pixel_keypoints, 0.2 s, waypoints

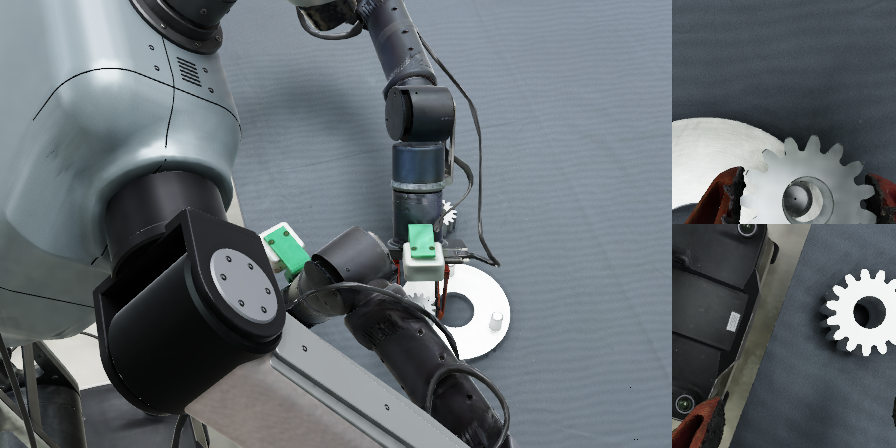R -43 104 1134, -24 25 94, 82 -47 34, 57. L 96 101 1160, 1 98 22, -100 1 0, 42. Camera 1049, 0 -59 -81

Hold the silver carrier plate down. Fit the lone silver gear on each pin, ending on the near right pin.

R486607500433663499492610501 L582483503573632503590631503
